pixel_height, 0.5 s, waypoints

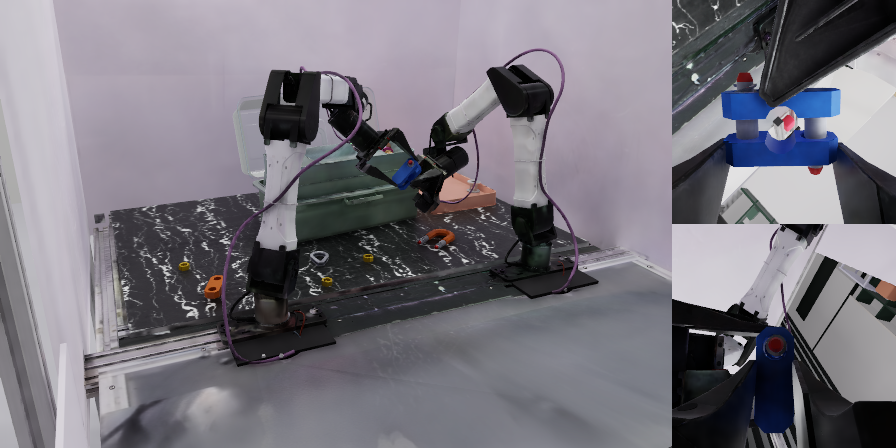R 170 402 1288, -75 27 -60, 66 41 -63, 26. L 149 368 1257, 75 67 -3, 65 -72 25, 70. Camera 583, 0 37 93, 100 0 0

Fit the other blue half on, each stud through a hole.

R409180181500500500474 L404171211499500500462
